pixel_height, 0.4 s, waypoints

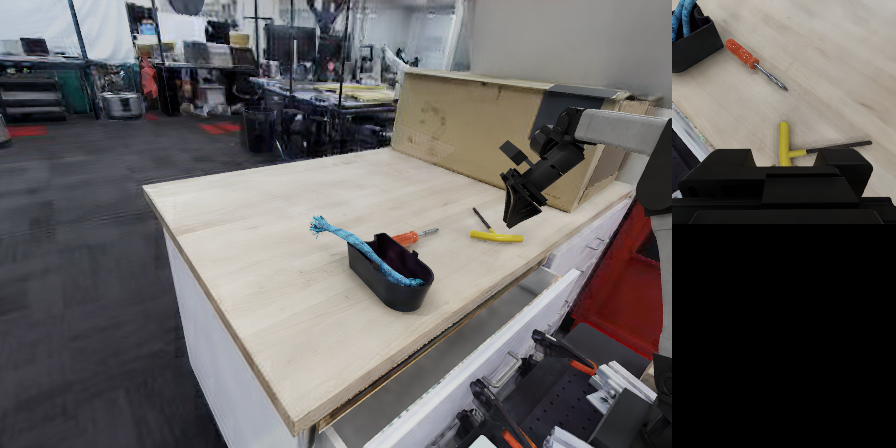R 447 334 691, -55 83 9, 18 1 98, 26. Camera 393, 4 48 88, 100 -8 0

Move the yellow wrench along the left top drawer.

R508220056504500501501
